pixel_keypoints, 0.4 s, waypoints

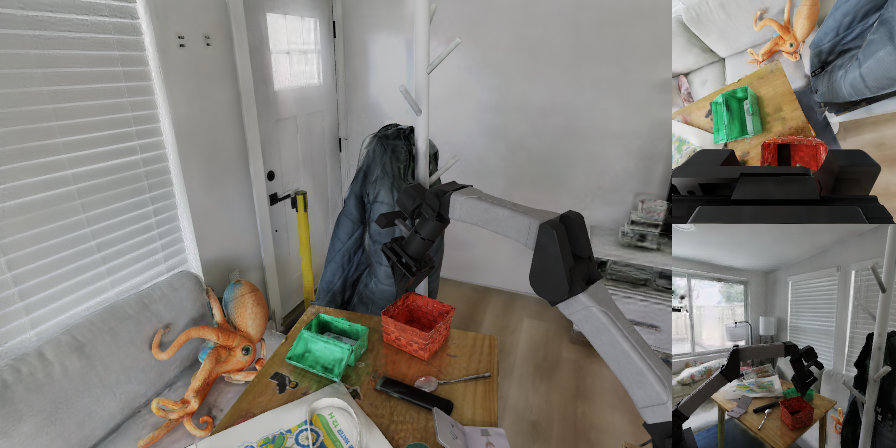R 163 154 921, -42 74 52, 68 -12 72, 43. Camera 623, -6 -93 -36

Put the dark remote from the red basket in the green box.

R598559502562622489579613495
